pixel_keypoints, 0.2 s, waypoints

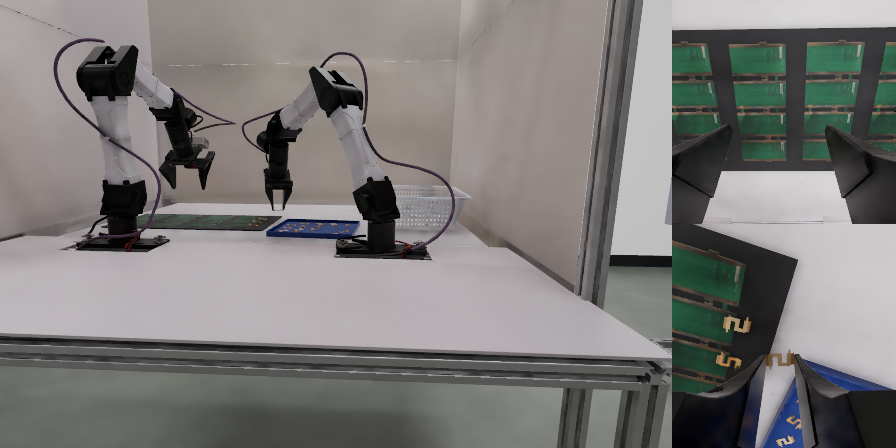R -183 -59 1259, -11 80 60, 98 -1 20, 27. L -463 -126 1262, 5 75 66, 99 2 -10, 94. Camera 226, 0 -98 -18

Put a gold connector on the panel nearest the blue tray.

R434422523432468529444468522 L343391500373441500336440500
